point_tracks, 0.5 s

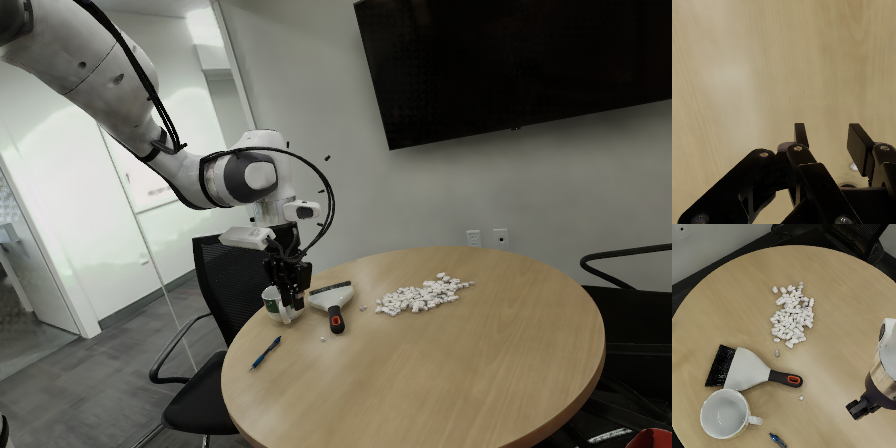R -90 161 775, 15 97 18, -70 -3 71, 36. Camera 514, -24 -94 -26
0: (282.4, 246.2, 0.754)
1: (301.1, 304.5, 0.755)
2: (284.4, 299.8, 0.795)

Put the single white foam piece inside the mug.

0: (292.5, 258.2, 0.824)
1: (311.6, 310.5, 0.829)
2: (296.5, 305.7, 0.870)
